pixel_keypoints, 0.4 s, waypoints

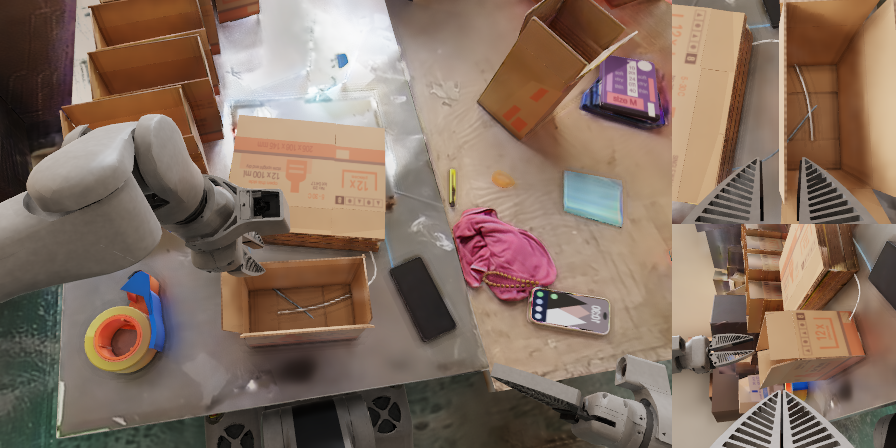R 242 218 666, -90 -32 30, 13 46 88, 0. L -123 51 702, 15 31 94, 9 94 -33, 31. Camera 903, 9 -37 -92

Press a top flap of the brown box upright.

R751776500665720500663724500 L351519488386579489386526492
